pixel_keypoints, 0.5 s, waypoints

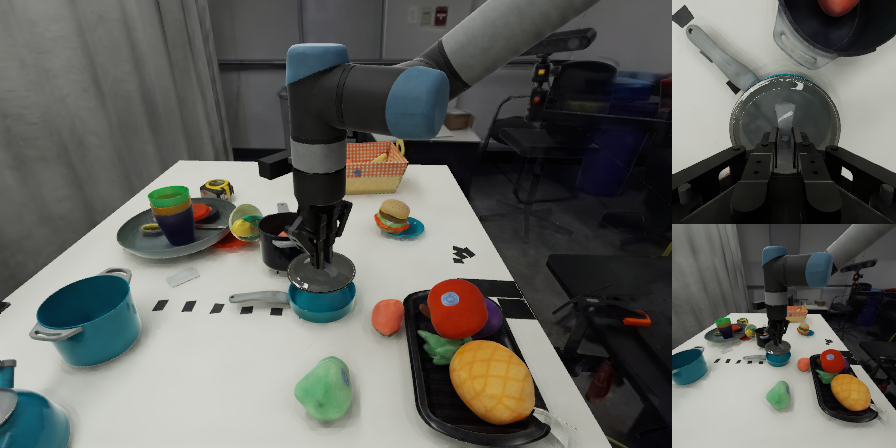R -23 51 578, 0 87 50, 64 -38 66, 12. Camera 427, 0 -87 -50

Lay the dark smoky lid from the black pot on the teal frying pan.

R485479539483579540491571526
